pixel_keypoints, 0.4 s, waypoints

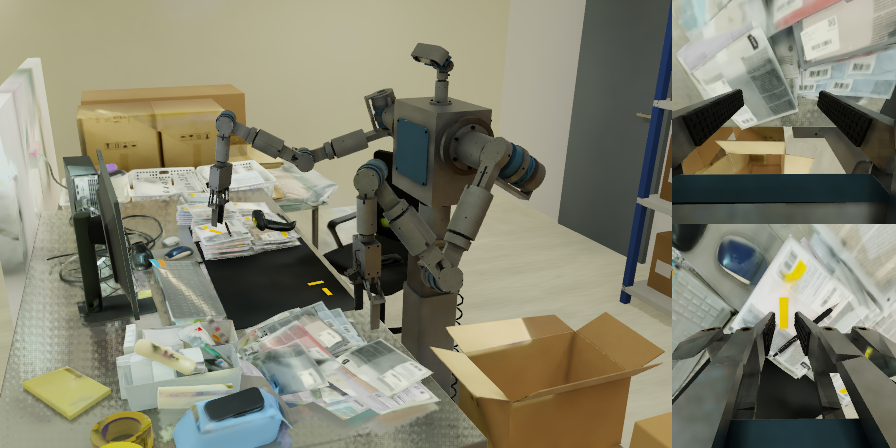R -426 -10 2264, -15 90 41, 41 -32 85, 26. L 75 237 1550, 2 94 35, -34 -32 88, 93. Camera 886, 0 -94 -34

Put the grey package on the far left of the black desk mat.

R389433484382484482392477487 L530577498522628498539660498
